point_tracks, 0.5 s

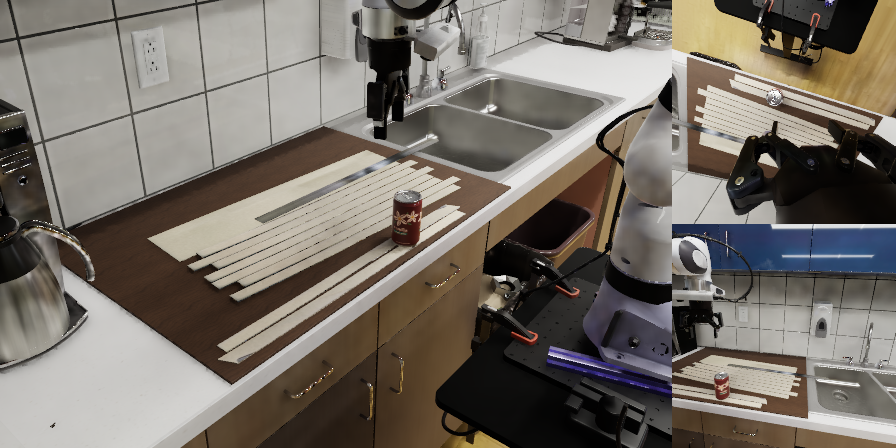R 94 -166 1146, 5 87 49, -40 47 -79, 86. Camera 881, 0 -87 -50
0: (389.0, 62.9, 1.087)
1: (399.0, 119.9, 1.188)
2: (379.0, 141.2, 1.104)

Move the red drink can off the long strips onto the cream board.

0: (407.6, 95.8, 1.150)
1: (404.8, 146.2, 1.256)
2: (404.9, 170.0, 1.165)
